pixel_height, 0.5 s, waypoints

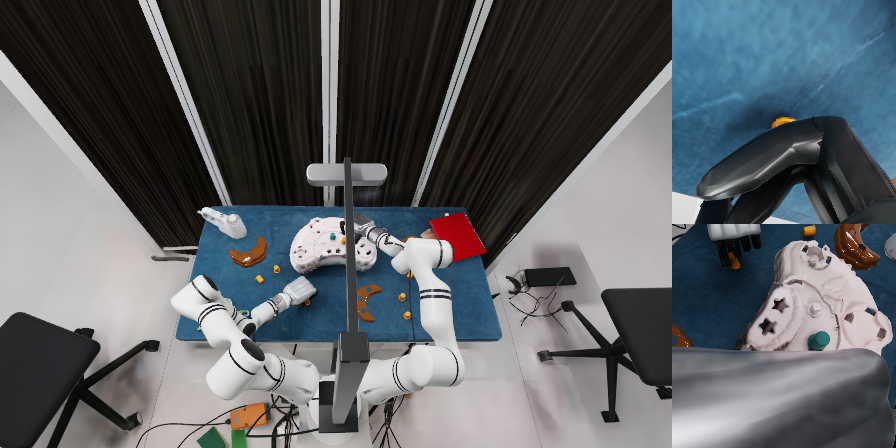R 61 1109 697, -51 85 -16, -51 -15 85, 26, tips -14 94 116, -29 119 141, -35 81 101, -52 80 94, -58 82 63. L -83 1254 501, 27 96 -11, 74 -13 66, 16, tips 7 95 118, 24 110 142, 29 81 92, 42 77 76, 60 72 74. Camera 1278, 2 83 56, 100 -2 0

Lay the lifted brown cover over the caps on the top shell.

R359246166487496475515t499499502i500502501 L307294084502502500484t500500500i500500500
